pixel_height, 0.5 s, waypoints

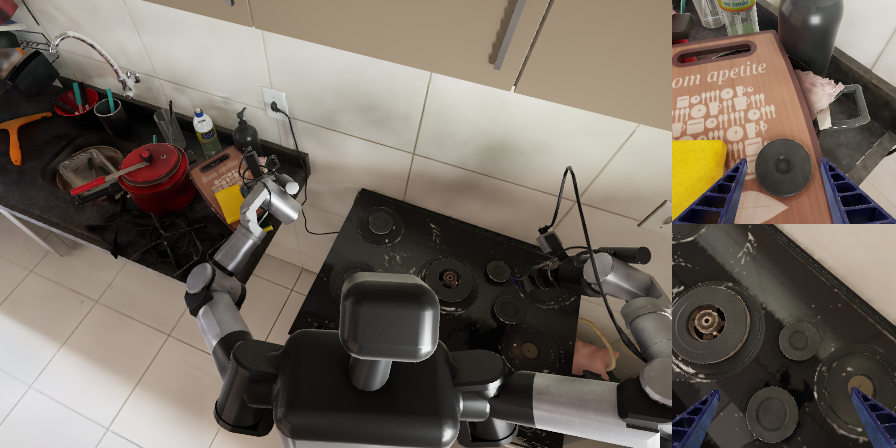R 505 989 489, -23 81 54, 92 0 39, 102. L -260 1006 815, -36 56 75, 89 -3 45, 60. Camera 1162, -1 84 54, 100 1 0

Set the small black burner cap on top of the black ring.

R529270173500500500501 L258185128500500500506
